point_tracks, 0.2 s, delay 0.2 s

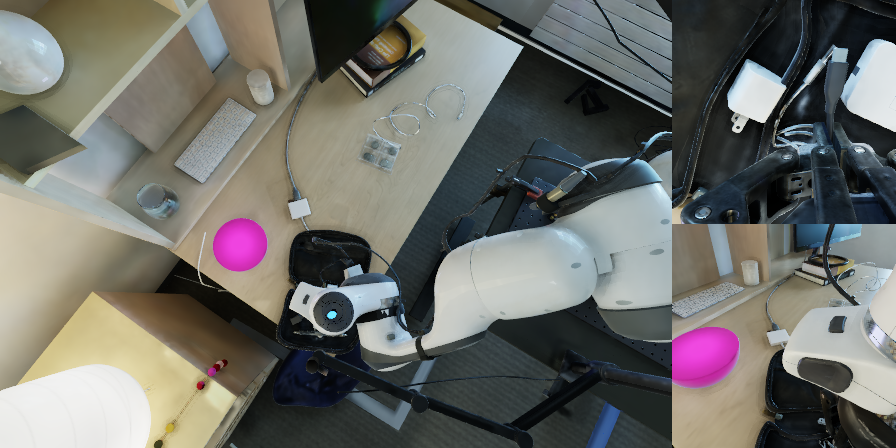R -21 234 902, -5 26 96, 35 91 -22, 5. Camera 967, 1 -23 -97
0: (329.7, 309.6, 0.786)
1: (326.6, 305.5, 0.905)
2: (329.8, 314.4, 0.899)

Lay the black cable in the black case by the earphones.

0: (329.4, 311.7, 0.784)
1: (326.7, 307.3, 0.903)
2: (329.1, 314.6, 0.899)
